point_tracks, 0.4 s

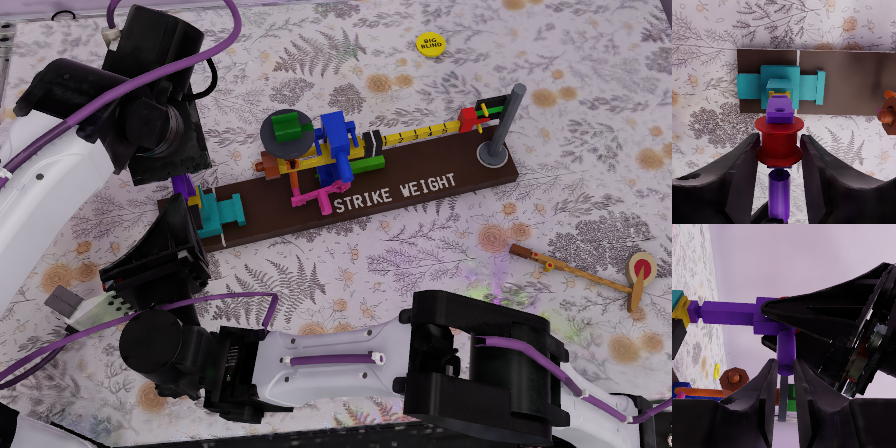R -181 -15 694, -35 -84 41, -8 -41 -91, 14. L -187 -69 724, -12 -8 99, 96 -25 10, 29. Camera 813, -1 -42 -91
0: (201.6, 306.3, 0.645)
1: (178.5, 216.7, 0.710)
2: (168.9, 203.5, 0.679)
10: (159.6, 162.5, 0.605)
11: (196.7, 159.5, 0.727)
12: (155.1, 169.5, 0.722)

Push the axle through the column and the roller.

0: (202.3, 298.5, 0.649)
1: (176.8, 207.9, 0.708)
2: (172.1, 199.6, 0.690)
10: (159.3, 166.5, 0.605)
11: (193.7, 163.7, 0.725)
12: (158.3, 172.3, 0.721)
